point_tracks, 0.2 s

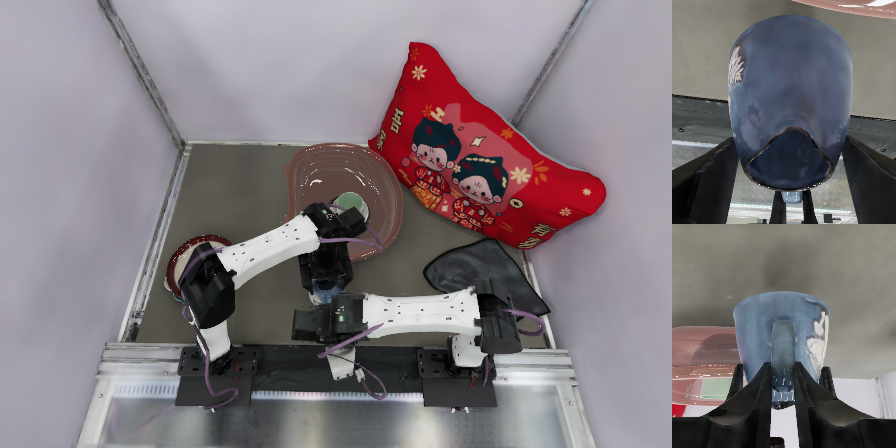R -10 204 842, -8 22 97, -97 20 -12, 15. L -23 157 879, -3 52 86, 98 -14 12, 71. Camera 977, 2 -50 -87
0: (335.5, 309.4, 0.725)
1: (338.8, 307.0, 0.844)
2: (324.7, 310.3, 0.840)
10: (327.3, 266.6, 0.776)
11: (344.4, 283.3, 0.884)
12: (308.9, 289.0, 0.873)

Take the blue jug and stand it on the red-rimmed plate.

0: (336.0, 309.3, 0.725)
1: (336.6, 307.8, 0.843)
2: (328.5, 309.7, 0.841)
10: (326.9, 266.3, 0.773)
11: (336.1, 284.4, 0.879)
12: (316.8, 287.4, 0.873)
